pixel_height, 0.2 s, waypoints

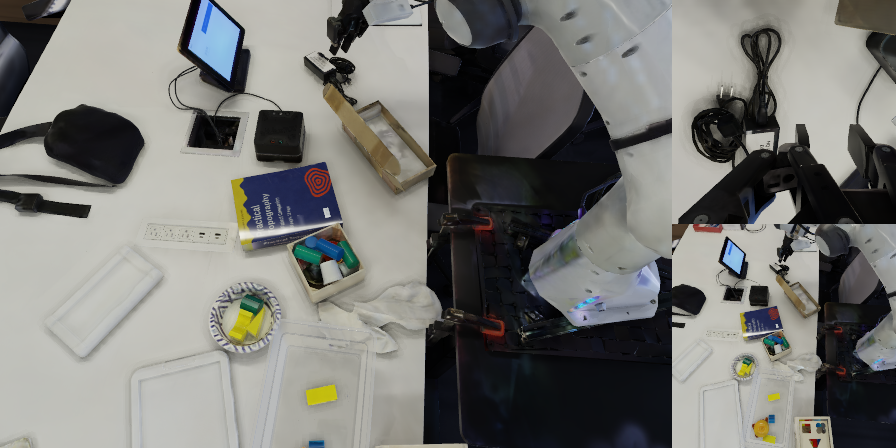R 23 751 918, -32 95 -7, -74 -29 -61, 35. Camera 933, 2 88 48, 100 -2 0

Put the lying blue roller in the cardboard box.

R346057206496495500499
